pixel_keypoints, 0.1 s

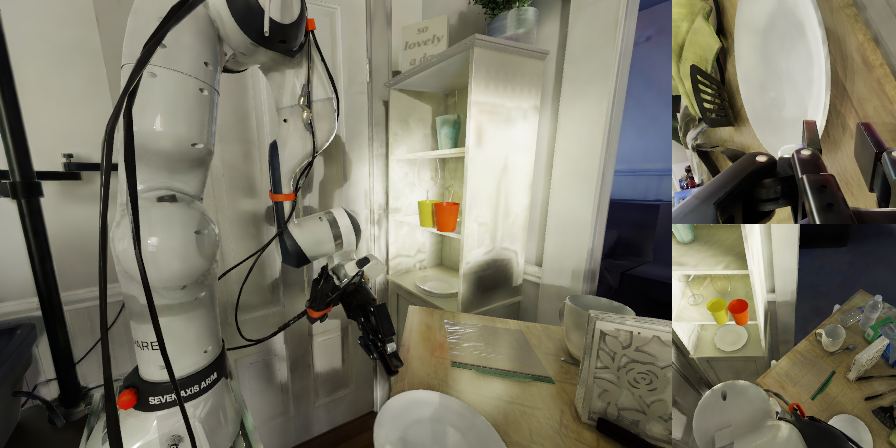R 99 247 474, 37 62 -69, -15 77 62, 26. Camera 452, -3 -98 -20

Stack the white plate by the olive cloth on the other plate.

R522624491553704494547720489
